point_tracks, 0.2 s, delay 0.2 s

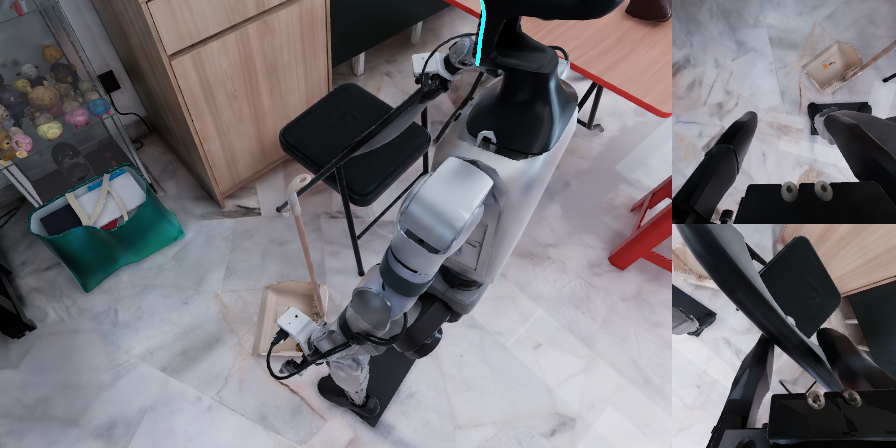R 214 -329 1080, -41 23 88, -11 -97 20, 44. L -79 272 909, -40 41 82, 59 -57 57, 69. Camera 1449, 0 -55 -83
0: (454.8, 63.7, 0.974)
1: (425.1, 102.4, 1.074)
2: (421.1, 78.9, 1.087)
10: (319.7, 344.8, 0.810)
11: (311.6, 339.8, 0.934)
12: (283.8, 371.6, 0.883)

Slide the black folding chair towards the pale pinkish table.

0: (451.1, 69.5, 0.975)
1: (418.3, 95.7, 1.079)
2: (419.1, 88.5, 1.084)
